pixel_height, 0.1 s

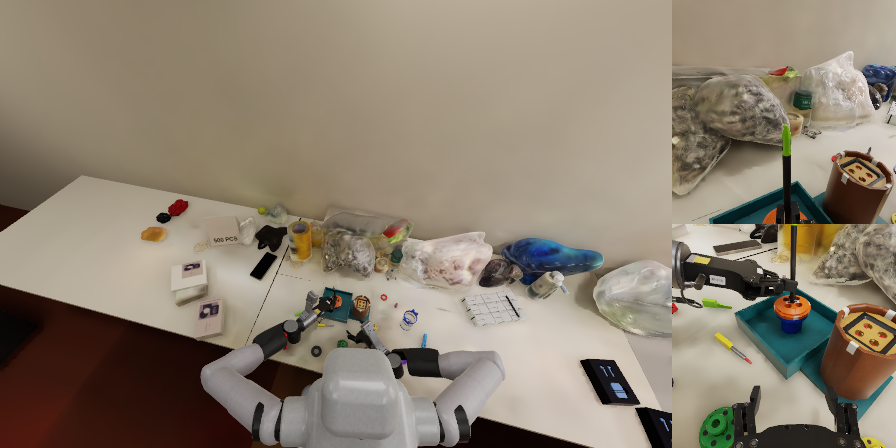R 114 1212 406, -52 48 71, 80 0 59, 70. L 16 1171 532, 69 25 68, 72 -12 -68, 7. Camera 1269, 2 76 65, 100 -2 0

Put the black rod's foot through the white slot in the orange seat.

R355328057500500500499 L335298098502500502493
